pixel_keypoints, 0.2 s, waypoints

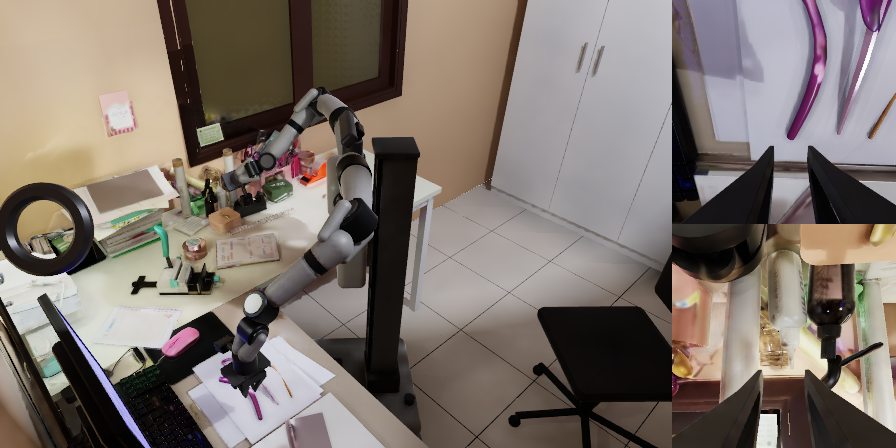R -415 -154 1932, -53 18 83, -75 37 -55, 31. L -212 405 1213, -2 82 57, 74 -37 56, 24. Base. Camera 1111, 0 -83 -56

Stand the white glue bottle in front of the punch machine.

R405429500400437502387445498 L409698500423739501405756498 B500500500
